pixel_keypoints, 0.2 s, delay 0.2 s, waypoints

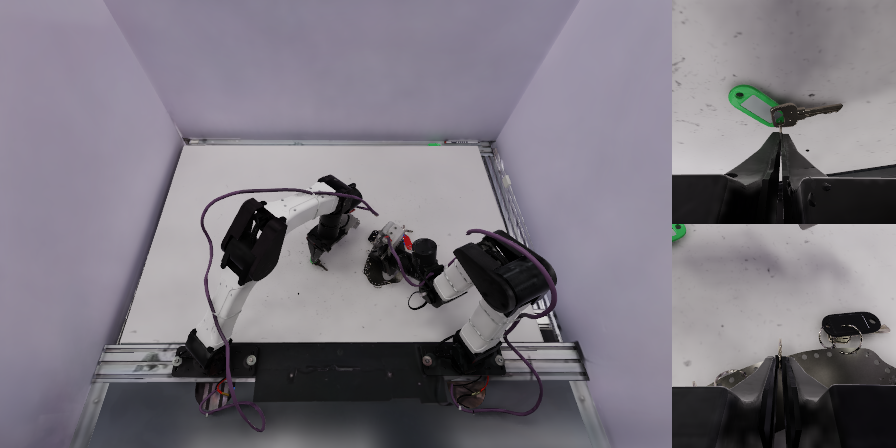R 110 88 919, -72 -33 61, 64 -65 40, 2. L -57 96 902, -14 63 77, 75 57 -33, 3. Camera 854, 0 -52 -86

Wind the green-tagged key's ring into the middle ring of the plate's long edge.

R572570499536546502538543498 L485512497484550501480546498
